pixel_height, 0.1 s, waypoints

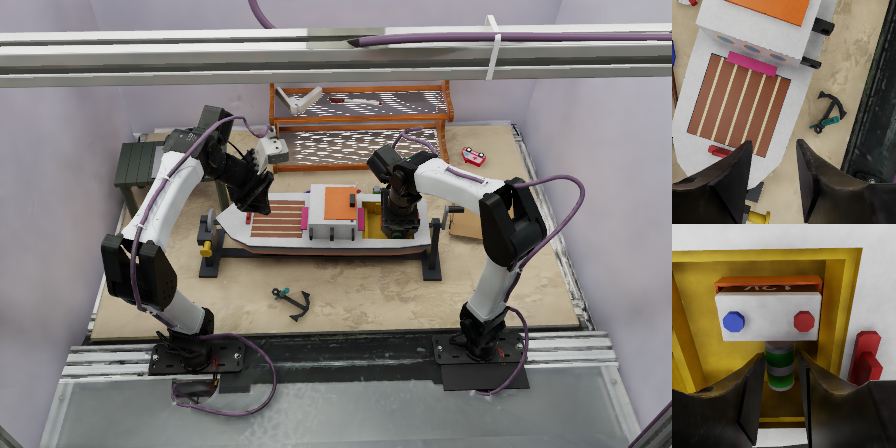R 142 1061 896, 0 94 34, 100 0 -1, 30. L -151 913 861, 68 70 22, 31 -1 -95, 36. Camera 1172, 0 75 66, 100 0 0

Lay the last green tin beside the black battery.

R399221156500500501499 L265202259500499501501
